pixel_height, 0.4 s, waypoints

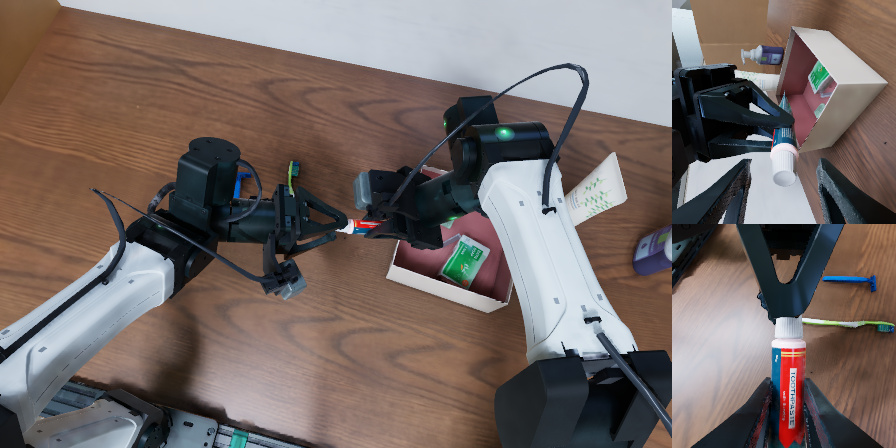R 50 581 204, -71 71 -7, -7 2 100, 22. L -5 564 197, 94 35 5, -34 93 -11, 45. Camera 760, 0 94 34, 100 0 0

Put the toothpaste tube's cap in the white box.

R372227178500500500493 L336225193501498501501
